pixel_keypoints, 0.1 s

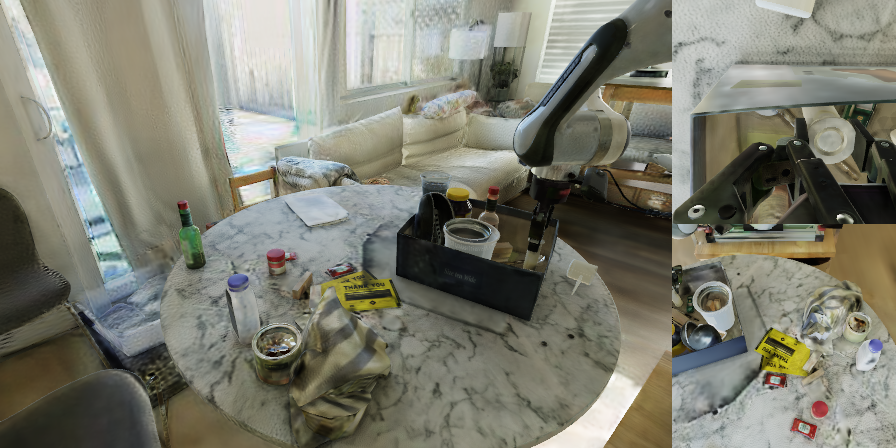R 462 45 874, 1 89 46, -58 38 -72, 35. Camera 526, -2 -89 -46

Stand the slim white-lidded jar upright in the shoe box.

R709458502698527488696531517
